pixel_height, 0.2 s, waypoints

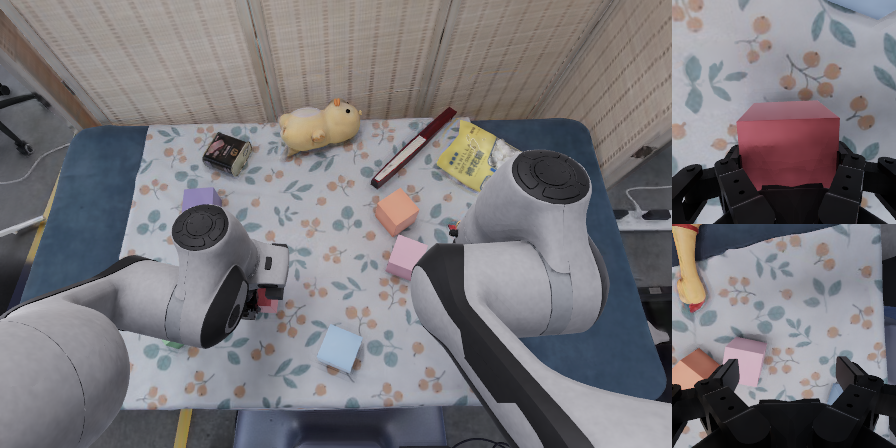R 195 642 190, 0 100 0, -16 0 -99, 85. L -174 762 195, 1 100 1, -6 1 -100, 65. Camera 863, -2 91 41, 100 2 0

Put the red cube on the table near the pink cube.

R446268197500506500500 L266284102499497501460
